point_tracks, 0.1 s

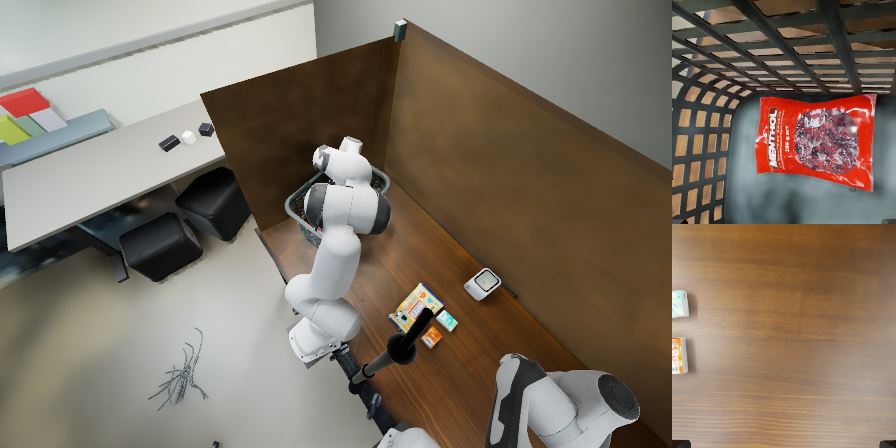R 512 456 720, 1 52 85, 58 69 -43, 78. L -13 -121 1219, -29 73 61, 51 -42 75, 78. Camera 1201, 0 -52 -85
0: (556.5, 394.0, 0.617)
1: (510.1, 376.1, 0.741)
2: (542.3, 411.3, 0.698)
10: (341.2, 175.2, 1.146)
11: (338.6, 193.8, 1.256)
12: (327.5, 201.3, 1.183)

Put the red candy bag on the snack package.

10: (340.2, 178.1, 1.169)
11: (338.3, 196.0, 1.280)
12: (326.9, 203.5, 1.208)
